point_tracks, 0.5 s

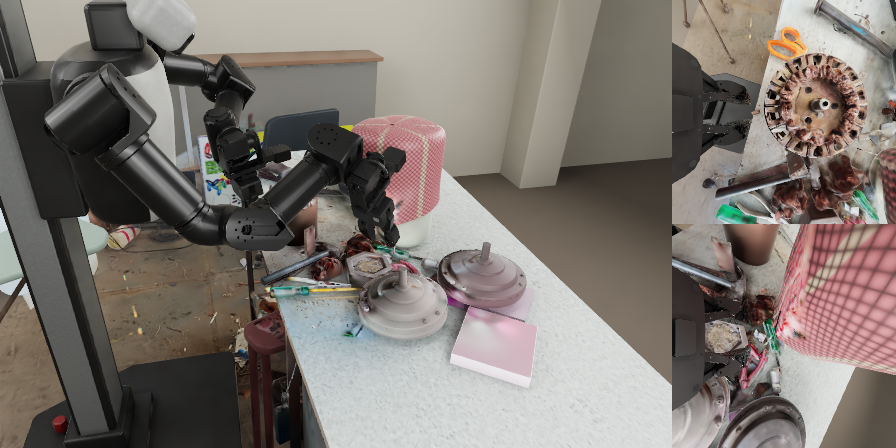R 112 43 1242, 20 57 80, 82 34 -46, 41. L -208 15 1349, 13 82 56, 52 43 -74, 26. Camera 720, 2 -87 -49
0: (374.4, 212.9, 1.147)
1: (370.9, 237.2, 1.256)
2: (392.1, 246.0, 1.228)
10: (248.1, 191.5, 1.281)
11: (261.7, 233.5, 1.332)
12: (254.8, 226.0, 1.366)

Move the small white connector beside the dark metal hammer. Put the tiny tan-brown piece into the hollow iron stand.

0: (378.2, 217.8, 1.159)
1: (374.2, 239.5, 1.270)
2: (392.2, 249.8, 1.245)
10: (249.0, 194.6, 1.286)
11: (262.6, 236.3, 1.337)
12: (255.7, 228.9, 1.370)
